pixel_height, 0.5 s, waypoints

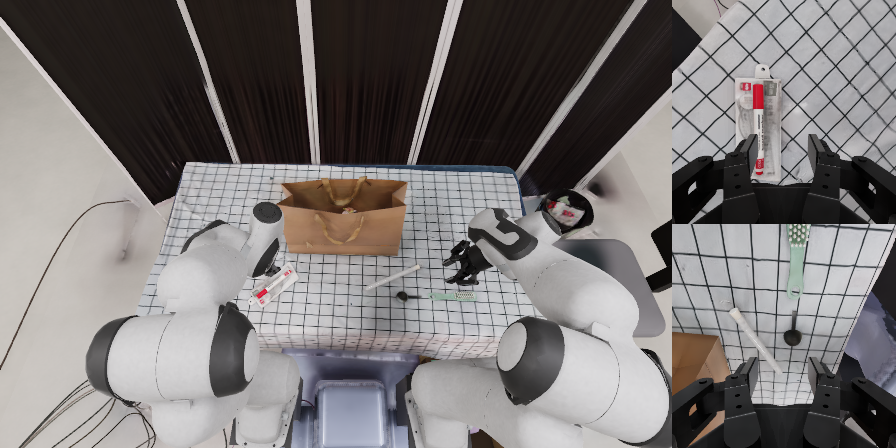R 330 1005 416, -50 87 -1, 1 0 -100, 45. L -244 1037 452, -22 97 0, -66 -15 74, 45. Camera 1182, -1 86 50, 100 1 0

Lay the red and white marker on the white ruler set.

R449272176500500500500 L254261187502500498501
